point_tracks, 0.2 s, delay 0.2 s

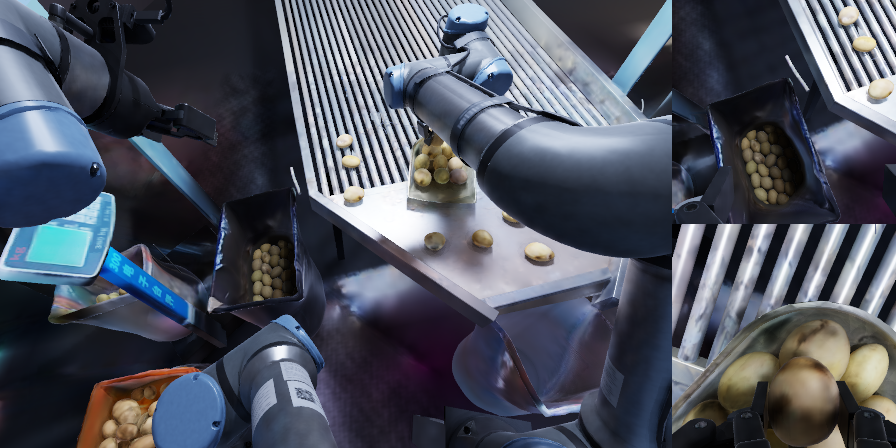R 271 -239 858, 7 49 87, 84 -50 22, 41. L -229 -132 480, 16 3 99, 98 10 -16, 88. Camera 755, -7 -49 -87
0: (444.4, 101.4, 0.754)
1: (425.6, 142.3, 0.852)
2: (442.6, 132.5, 0.865)
10: (123.0, 106.6, 0.361)
11: (220.0, 140.3, 0.471)
12: (157.0, 136.2, 0.488)

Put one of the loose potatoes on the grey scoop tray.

0: (432.1, 99.2, 0.761)
1: (420.8, 137.3, 0.862)
2: (426.1, 133.7, 0.867)
